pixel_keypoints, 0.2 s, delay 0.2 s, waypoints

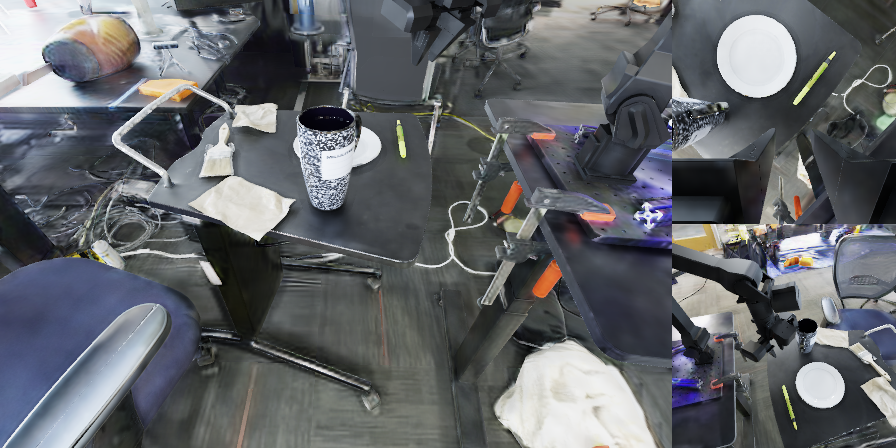R 143 -269 521, -15 56 82, 83 -38 41, 32. Camera 376, 1 -72 -69

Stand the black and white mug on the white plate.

R511180298491349288495325326
